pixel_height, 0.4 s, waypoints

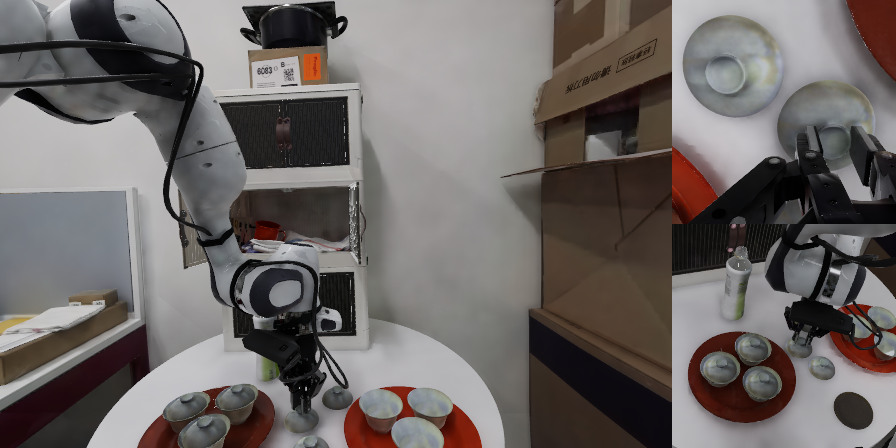R -89 420 587, -1 100 -4, -77 2 64, 26. Camera 459, 0 6 100, 100 4 0

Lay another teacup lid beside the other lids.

R305397048504501500519
